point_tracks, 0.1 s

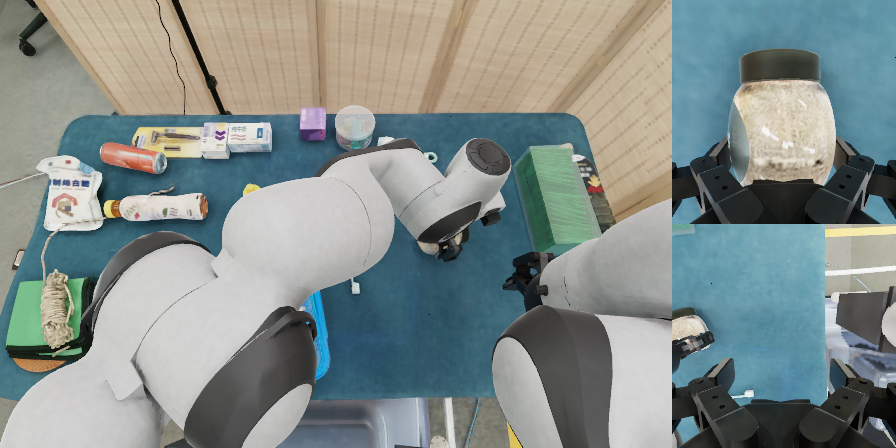R 251 134 520, 0 39 92, -6 92 -39, 85. L 219 29 839, -1 39 92, 26 89 -37, 82. Camera 831, 0 -38 -93
0: (563.1, 302.7, 0.409)
1: (510.6, 282.7, 0.540)
2: (519.9, 359.1, 0.499)
10: (448.0, 214.8, 0.729)
11: (441.2, 257.5, 0.820)
12: (425.0, 216.6, 0.858)

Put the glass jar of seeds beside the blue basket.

10: (448.4, 214.1, 0.728)
11: (438.0, 248.3, 0.827)
12: (428.2, 223.4, 0.850)
